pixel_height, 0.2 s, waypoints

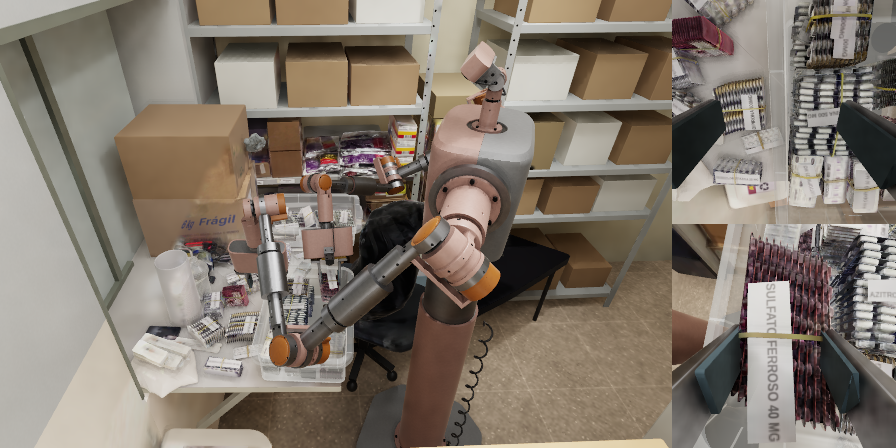R -17 835 922, 7 87 -49, -99 2 -10, 46. L -198 801 875, 2 98 21, 100 0 -7, 77. Camera 981, 0 56 83, 100 0 0

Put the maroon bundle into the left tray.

R332292108501497500495 L266284180500500500499
